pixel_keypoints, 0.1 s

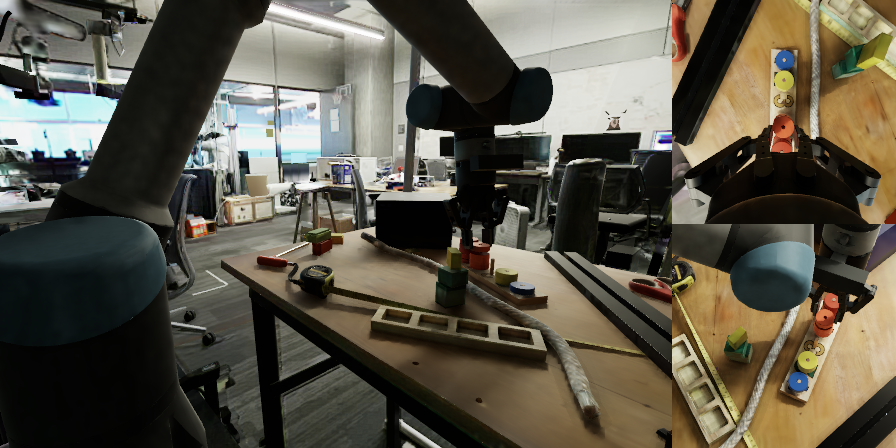R 285 31 689, 5 100 5, -98 6 -20, 33. Camera 250, -2 -98 -21

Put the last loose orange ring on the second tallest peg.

R639436501644525496636525506
